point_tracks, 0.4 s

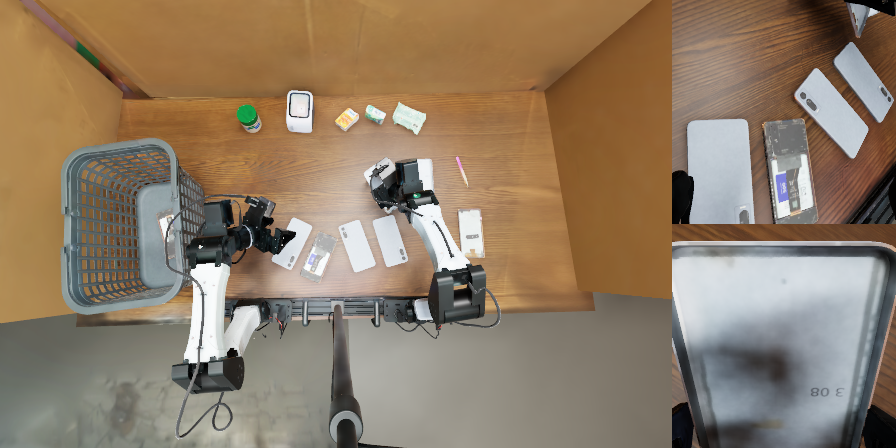R 159 -124 945, -22 -29 93, 82 -57 1, 81. L -157 10 816, 63 -19 75, 75 40 -53, 95. Camera 1019, 0 -15 -99
0: (400.8, 193.0, 0.834)
1: (372.2, 194.8, 0.945)
2: (397.8, 176.9, 0.946)
10: (242.6, 237.2, 0.725)
11: (293.8, 236.3, 0.785)
12: (267.1, 219.6, 0.846)

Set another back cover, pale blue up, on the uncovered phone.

0: (400.9, 208.8, 0.808)
1: (366.7, 206.3, 0.905)
2: (386.4, 181.4, 0.898)
10: (247.1, 239.4, 0.739)
11: (299.7, 235.5, 0.768)
12: (278.7, 225.3, 0.854)
